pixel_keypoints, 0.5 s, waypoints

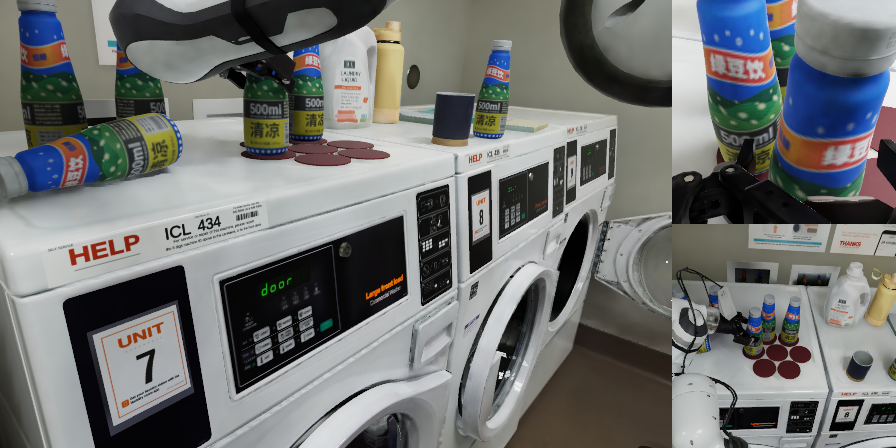R -107 -217 713, 39 22 89, 88 19 -43, 85. Camera 145, 5 -94 -33

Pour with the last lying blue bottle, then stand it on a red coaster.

R347206392370287409427302409
